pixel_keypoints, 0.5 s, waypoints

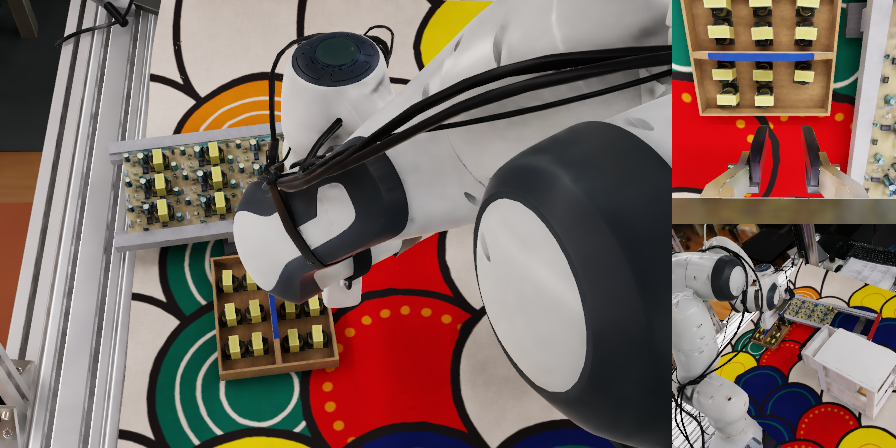R -11 40 941, -3 53 85, -15 -84 52, 27. Camera 892, 2 -54 -84

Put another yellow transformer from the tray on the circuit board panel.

R479493488480613487474551490
